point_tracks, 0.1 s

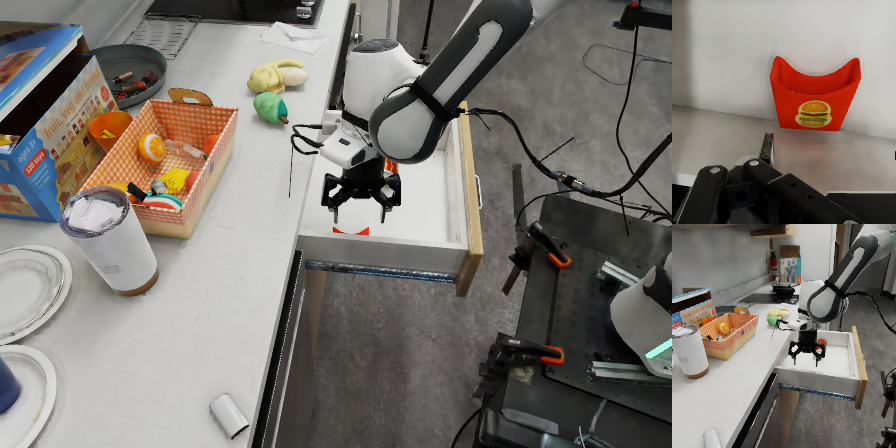R 45 -6 904, -4 76 64, 100 0 6, 88. Camera 809, 0 -64 -77
0: (363.5, 170.3, 0.826)
1: (331.5, 221.0, 0.900)
2: (385.7, 221.2, 0.907)

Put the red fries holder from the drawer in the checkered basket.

0: (357.2, 190.2, 0.861)
1: (326.8, 237.3, 0.935)
2: (379.1, 237.7, 0.941)
